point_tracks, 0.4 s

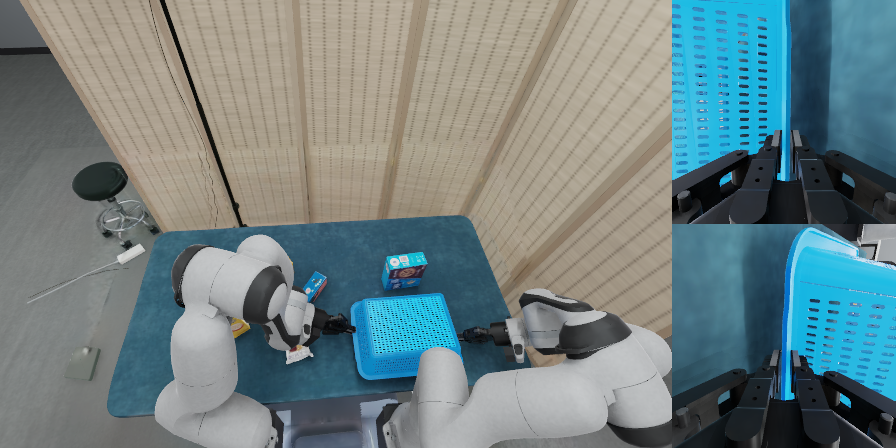R 418 387 1118, -90 22 39, -44 -53 -73, 9. L 48 364 1127, 88 36 32, -48 59 65, 9. Camera 1154, 1 -63 -78
0: (496.6, 334.2, 1.071)
1: (459.2, 338.5, 1.128)
2: (457.7, 336.2, 1.107)
10: (318.7, 320.3, 1.089)
11: (347.7, 331.2, 1.137)
12: (351.9, 328.0, 1.118)

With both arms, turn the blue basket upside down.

0: (495.1, 334.6, 1.082)
1: (458.1, 338.6, 1.138)
2: (456.9, 336.8, 1.122)
10: (319.4, 321.8, 1.103)
11: (348.5, 331.9, 1.149)
12: (351.7, 329.5, 1.134)
